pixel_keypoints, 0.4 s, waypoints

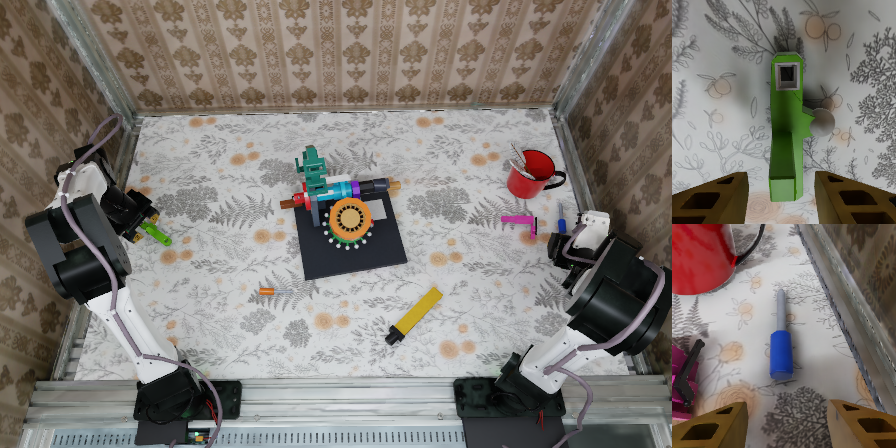R 511 35 1036, 17 -42 89, 98 16 -11, 39. L -430 8 1066, 12 39 91, 59 -77 25, 31. Camera 965, -2 -50 -87

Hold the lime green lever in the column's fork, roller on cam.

R748564500719520500744527500 L288478520323494519306523519
